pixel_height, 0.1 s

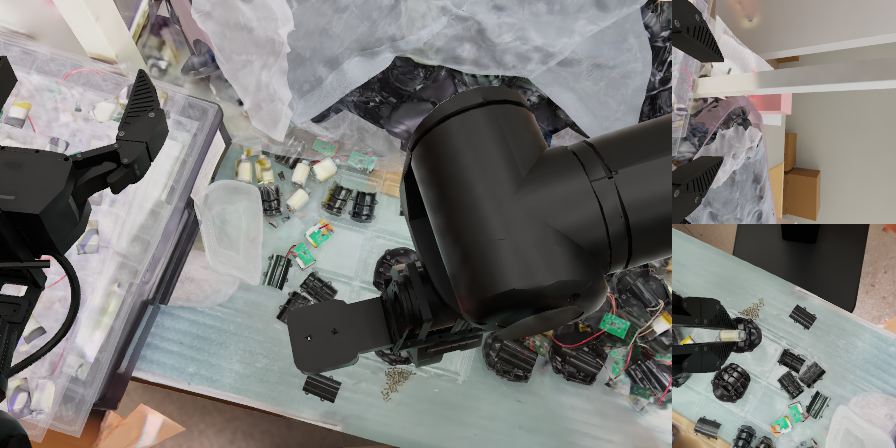R 84 697 100, 0 100 0, -23 0 97, 15. L -210 493 297, 9 29 95, 99 1 -10, 108. Camera 750, 0 95 30, 100 0 0

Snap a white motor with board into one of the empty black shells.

R416332050500500500485
